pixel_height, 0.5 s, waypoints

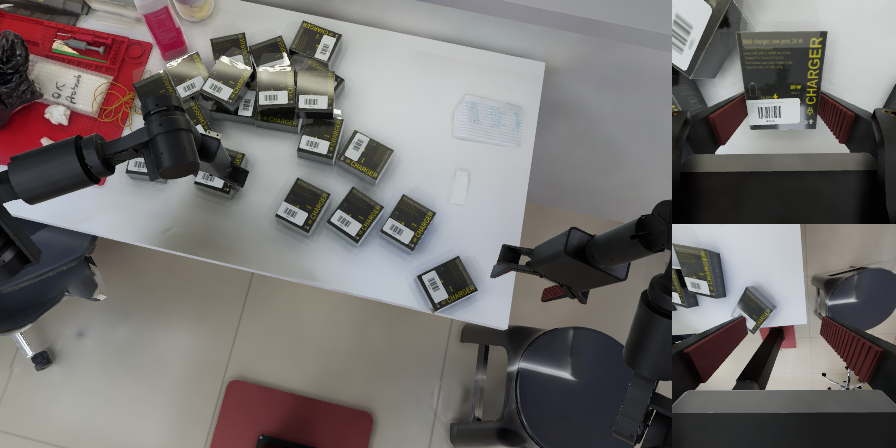R 304 995 172, -21 98 -2, 91 18 -38, 86. L -233 1117 402, 3 100 7, 95 0 -31, 74. Camera 1130, 0 96 27, 100 0 0

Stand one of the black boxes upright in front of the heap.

R508278146498505507500 L217175037500500500494
